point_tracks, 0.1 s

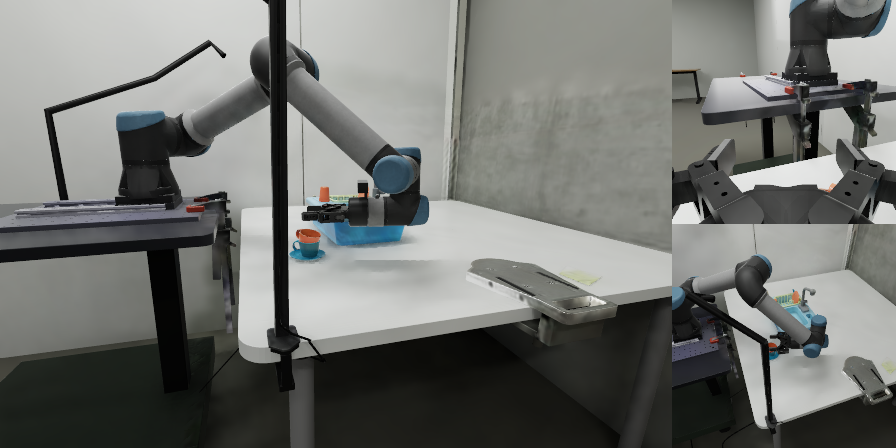R -74 -29 828, -100 2 6, 6 -21 98, 85. Camera 290, 1 -97 -23
0: (353.8, 212.0, 0.820)
1: (303.9, 216.8, 0.777)
2: (309.9, 209.5, 0.879)

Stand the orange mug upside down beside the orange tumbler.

0: (361.0, 226.4, 0.786)
1: (307.5, 227.3, 0.790)
2: (326.7, 219.4, 0.882)
